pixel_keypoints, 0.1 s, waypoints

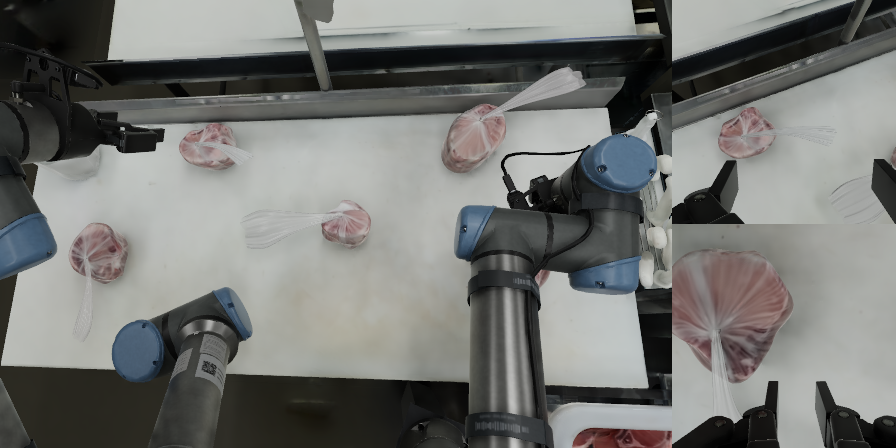R 392 -4 815, 13 24 96, -32 -91 27, 26. L -320 -159 689, 31 -25 92, 91 34 -22, 87. Camera 1004, -13 -22 -97

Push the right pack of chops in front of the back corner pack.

R735521494717558494704521496
